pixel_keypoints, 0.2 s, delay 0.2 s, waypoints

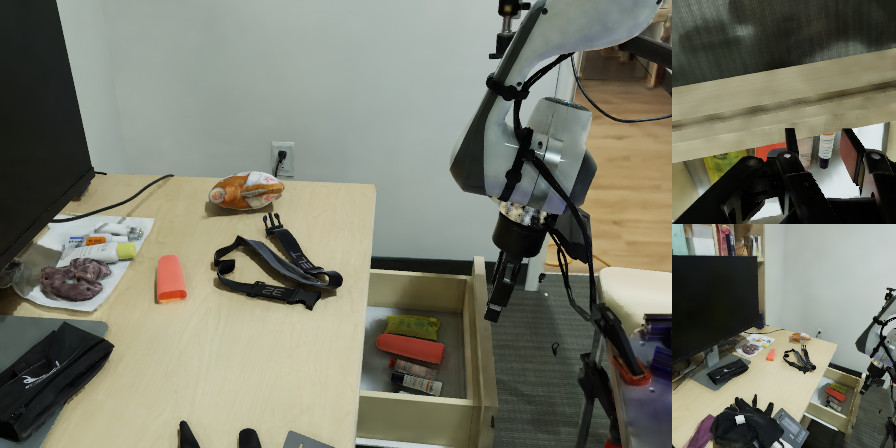R 252 134 1131, -18 87 45, -29 39 -87, 36. Camera 631, 0 -86 -51

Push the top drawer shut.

R695520524671607517671628520
